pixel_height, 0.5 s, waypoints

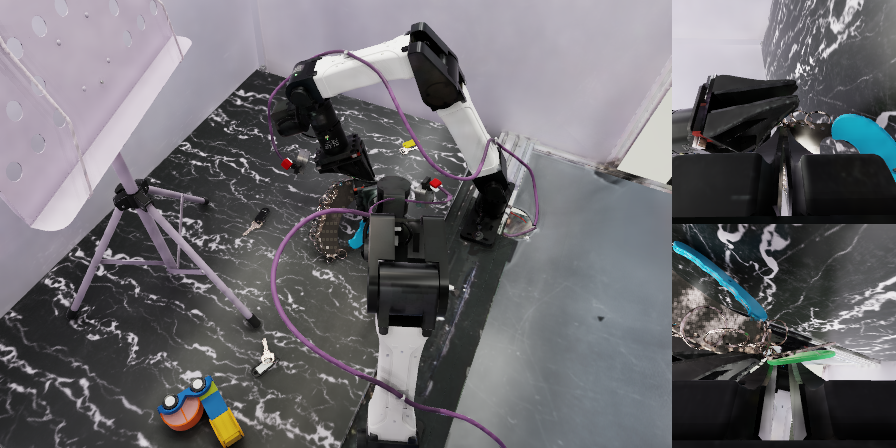R 63 746 714, 37 89 -25, 10 22 97, 13. L 46 739 689, -9 28 96, 18 95 -26, 2. Camera 844, 0 79 62, 100 0 0

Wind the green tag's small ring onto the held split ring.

R361178095496499506499 L366189090498507498498
